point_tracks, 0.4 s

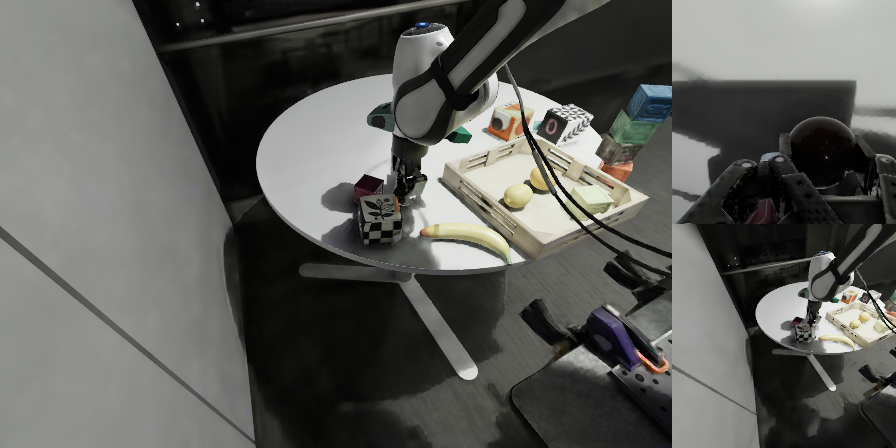R 160 -71 759, 7 71 71, 24 67 -70, 47. Camera 527, -7 -70 -71
0: (409.2, 148.8, 0.675)
1: (399.0, 185.0, 0.783)
2: (410.3, 202.6, 0.736)

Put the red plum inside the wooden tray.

0: (413.7, 128.8, 0.645)
1: (406.4, 174.1, 0.739)
2: (411.0, 181.3, 0.720)
